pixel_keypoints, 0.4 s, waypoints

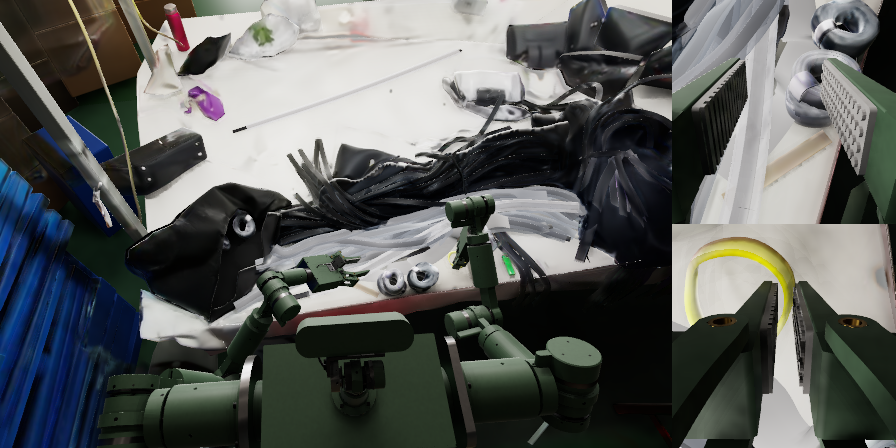R 407 136 1368, 1 54 84, -24 82 -53, 8. L 73 128 1226, 69 -4 72, 50 74 -45, 41. Camera 1277, -1 -54 -84

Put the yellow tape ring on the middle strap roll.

R633522468623547469622553473 L496570500530577498518549502
